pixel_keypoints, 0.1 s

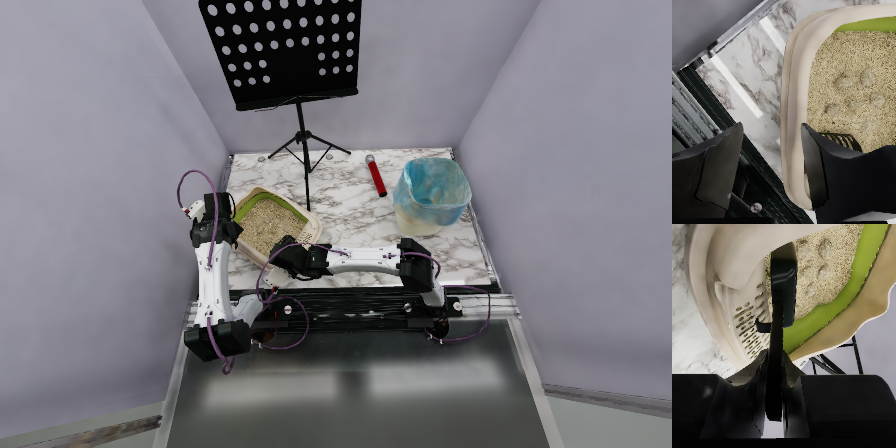R -151 91 871, -49 1 87, -63 -69 -35, 12. L -368 53 827, -53 7 85, 54 -75 40, 57. Camera 961, -2 -47 -88

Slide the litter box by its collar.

R480536434461532429459524433 L396523500399509502380540498
